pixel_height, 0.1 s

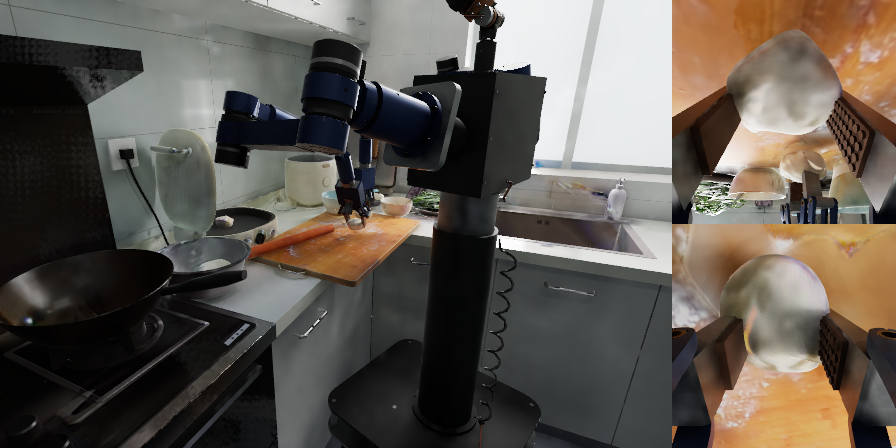R 109 437 1424, 0 100 0, 69 0 72, 35. L 72 424 1262, 18 88 43, -92 0 40, 51. Camera 490, 0 32 95, 100 0 0

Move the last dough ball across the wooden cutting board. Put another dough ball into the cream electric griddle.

R364211060500500500498 L356219080500500500497
